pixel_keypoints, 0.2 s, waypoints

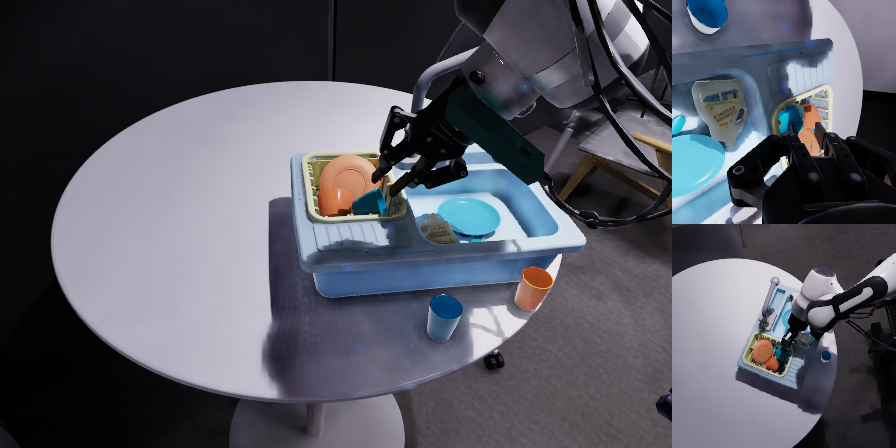R 72 -60 630, -62 56 55, -78 -51 -35, 30. Camera 502, 3 -76 -65

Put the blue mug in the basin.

R603366520556466520527434519
